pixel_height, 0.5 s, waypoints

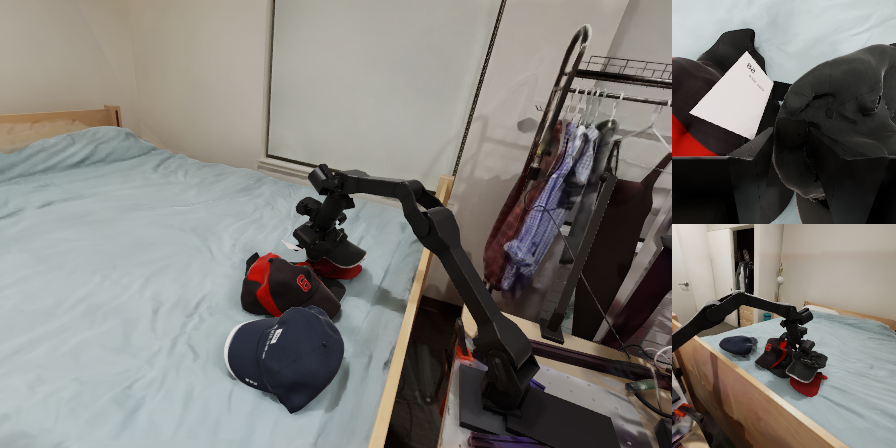R -17 466 881, -32 89 32, 53 -11 84, 27. Camera 592, 5 42 91, 99 -11 0

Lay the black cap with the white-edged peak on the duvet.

R303220206517470508473
